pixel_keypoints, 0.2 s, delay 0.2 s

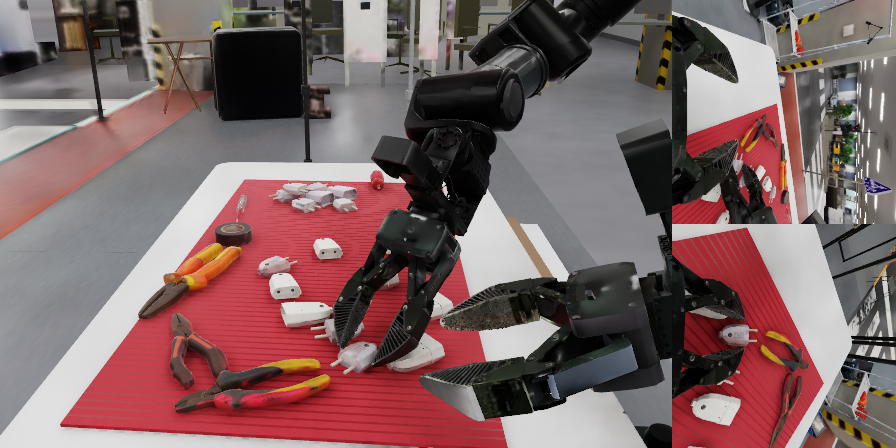R 26 140 679, -49 84 -23, -73 -25 64, 44. L 66 102 483, -88 24 41, 32 -34 88, 86. Camera 395, 0 -93 -36

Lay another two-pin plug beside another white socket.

R573538495547696492500662497 L744657500597648496571752504
